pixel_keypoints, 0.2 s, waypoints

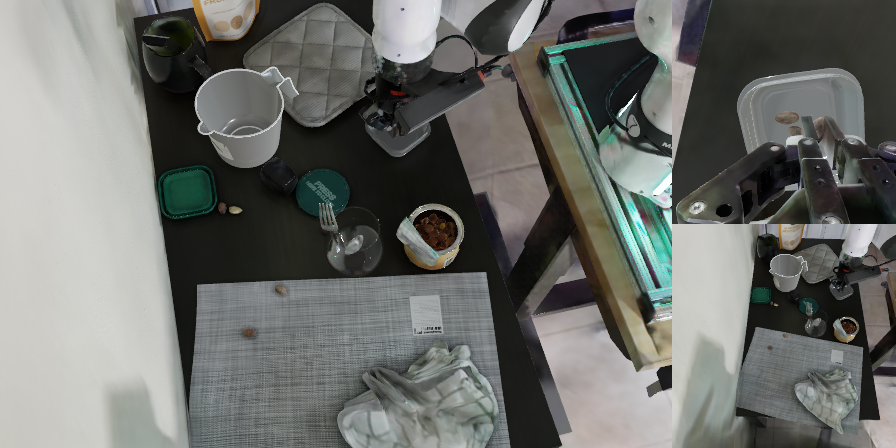R 97 -159 1188, 1 44 90, -85 48 -23, 12. Camera 1039, 0 -43 -90

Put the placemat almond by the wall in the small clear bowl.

R569292504569354502559362505
